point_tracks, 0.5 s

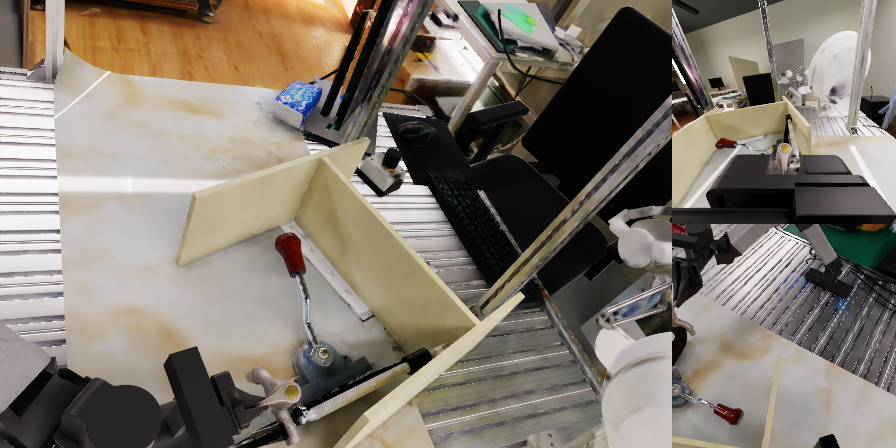R -90 208 640, 78 -15 60, 44 82 -36, 6. Camera 765, 34 -65 -68
0: (153.0, 448.6, 0.568)
1: (252.1, 396.4, 0.645)
2: (260.9, 417.6, 0.635)

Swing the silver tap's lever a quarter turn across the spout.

0: (160.8, 441.3, 0.558)
1: (257.3, 389.9, 0.640)
2: (264.2, 406.7, 0.635)
